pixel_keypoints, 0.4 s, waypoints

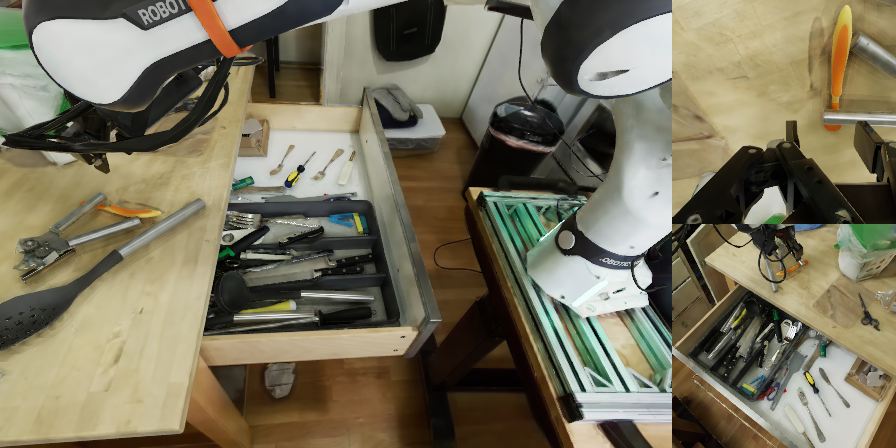R -353 -107 515, -37 52 77, -31 71 -63, 43. Camera 457, 7 -65 -75

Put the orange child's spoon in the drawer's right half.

R256345540282416526257449531
